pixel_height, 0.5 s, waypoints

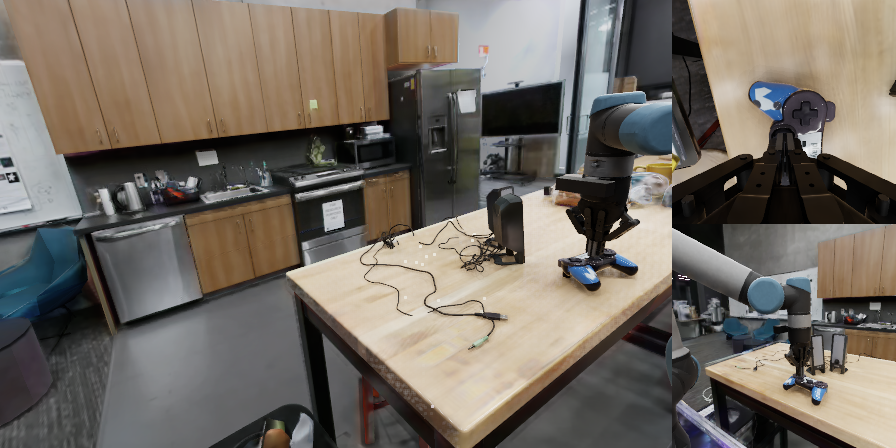R 518 305 639, 0 100 1, -38 -1 93, 1. Camera 383, -3 30 95, 99 10 0

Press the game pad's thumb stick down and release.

R595250073499500500499
